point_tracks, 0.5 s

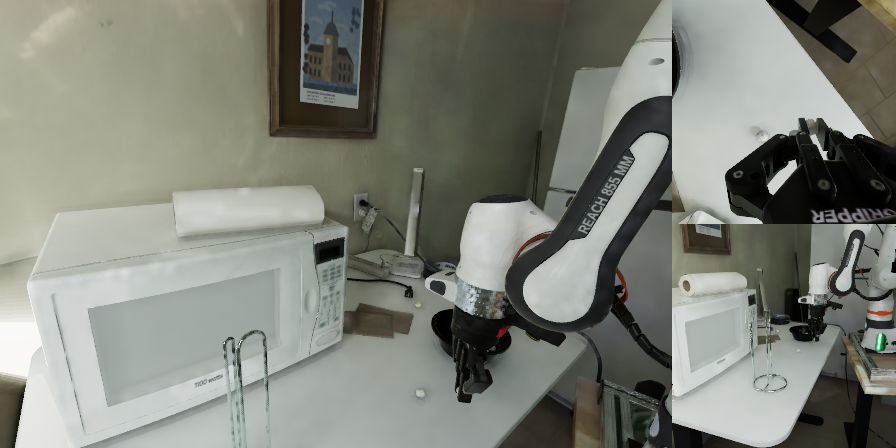R 223 293 570, -4 96 29, -10 28 -95, 18. Camera 520, 4 -96 -29
0: (474.7, 331.8, 0.535)
1: (460.5, 382.7, 0.588)
2: (466.4, 399.3, 0.552)

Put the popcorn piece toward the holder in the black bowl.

0: (480.6, 284.6, 0.700)
1: (469.2, 327.6, 0.752)
2: (474.3, 337.6, 0.717)
